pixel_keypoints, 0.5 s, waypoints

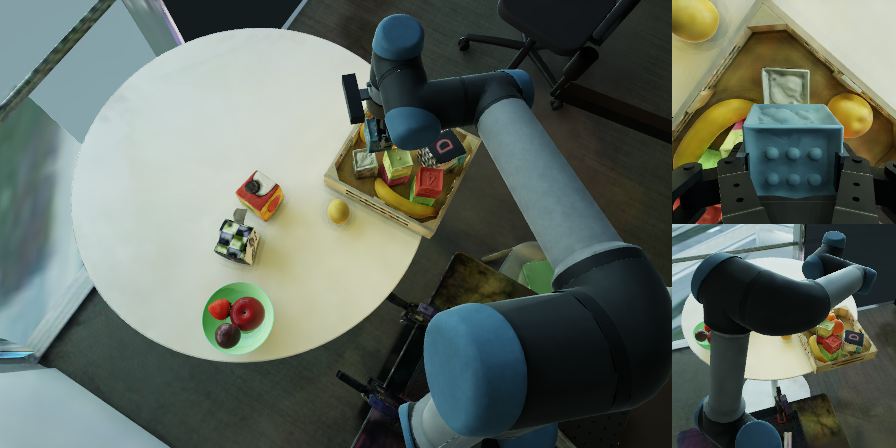R 95 -201 898, 0 28 96, -18 -94 28, 46. Camera 983, 1 -28 -96

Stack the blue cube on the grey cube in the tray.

R539326515534379520532363507
